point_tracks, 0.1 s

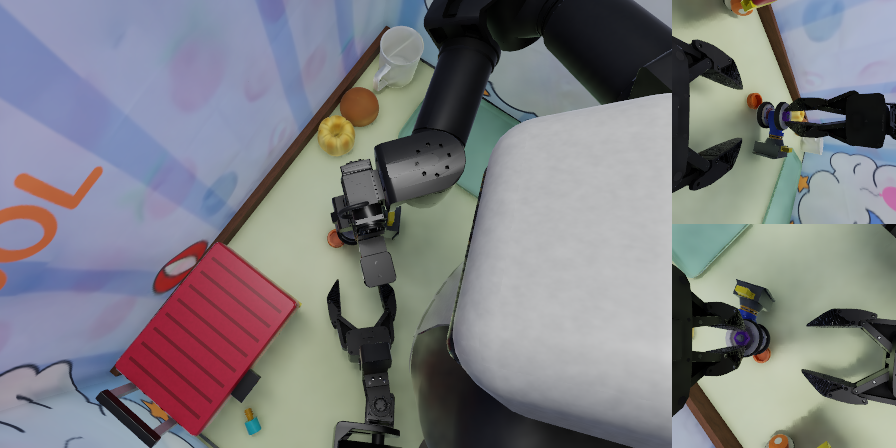R 37 0 782, -1 17 99, -97 23 -4, 22. L 44 112 798, -11 -83 55, 99 -12 3, 76. Camera 871, 0 -21 -98
0: (357.9, 212.6, 0.664)
1: (364.2, 221.8, 0.783)
2: (344.3, 226.5, 0.782)
10: (366.5, 335.2, 0.732)
11: (380.3, 275.2, 0.799)
12: (334.3, 280.9, 0.797)

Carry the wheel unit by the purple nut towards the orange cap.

0: (347.5, 216.2, 0.661)
1: (351.3, 225.1, 0.780)
2: (337.8, 229.7, 0.778)
10: (366.4, 335.2, 0.732)
11: (380.4, 275.3, 0.799)
12: (334.3, 280.9, 0.797)
